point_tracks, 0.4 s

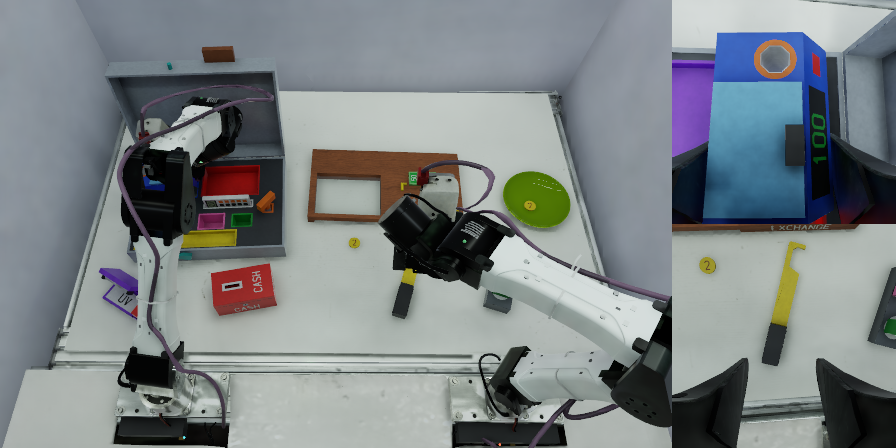R 152 52 866, 6 -16 99, 100 6 -5, 54. L -361 -106 1087, -84 26 49, -4 -91 41, 76. Camera 976, 0 -49 -87
0: (430.8, 270.9, 0.748)
1: (400.8, 252.3, 0.868)
2: (442.9, 255.0, 0.864)
10: (212.0, 158.9, 1.029)
11: (175.4, 157.8, 1.107)
12: (171.3, 195.5, 1.068)

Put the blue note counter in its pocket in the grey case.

0: (430.8, 270.8, 0.748)
1: (400.7, 252.2, 0.868)
2: (443.2, 254.9, 0.864)
10: (214.1, 158.9, 1.036)
11: (176.1, 160.9, 1.109)
12: (172.1, 192.6, 1.072)
